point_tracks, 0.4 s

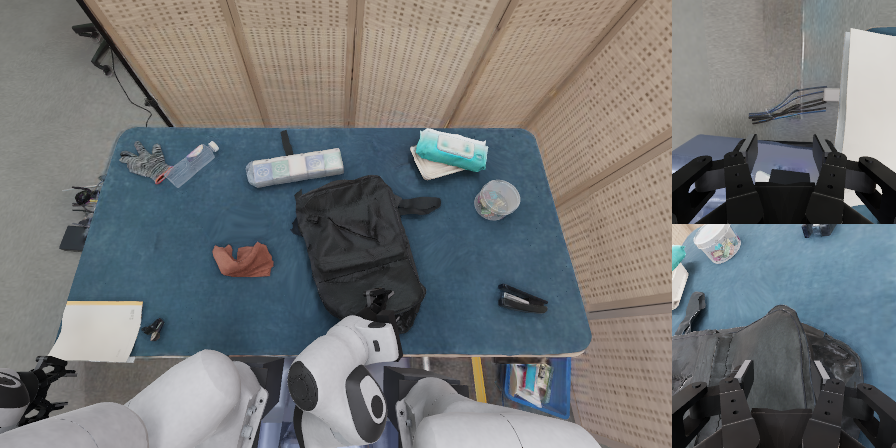R 132 200 733, 57 -16 81, 22 98 4, 51. L -624 379 694, -1 43 90, 0 -90 43, 50. Camera 851, 0 -36 -93
0: (366.7, 328.4, 0.636)
1: (387.6, 292.5, 0.732)
2: (393.8, 320.9, 0.735)
10: (13.6, 393.2, 0.586)
11: (69.3, 372.3, 0.709)
12: (57.5, 407.0, 0.679)

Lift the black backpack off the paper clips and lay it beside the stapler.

0: (367.6, 317.3, 0.619)
1: (391.7, 289.7, 0.713)
2: (394.4, 301.7, 0.715)
10: (13.7, 393.2, 0.586)
11: (69.4, 372.3, 0.709)
12: (57.6, 407.2, 0.679)
